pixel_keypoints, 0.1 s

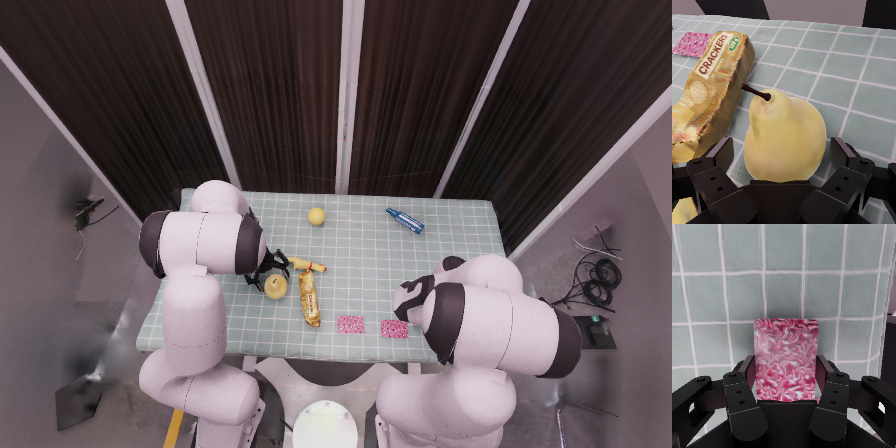R 285 287 1213, -3 56 83, -4 83 -56, 53. L -201 194 1264, 42 84 35, -89 45 0, 85. Camera 1222, 2 -51 -86

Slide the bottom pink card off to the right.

R614634485603637486605667493 L422544500425599500454577500
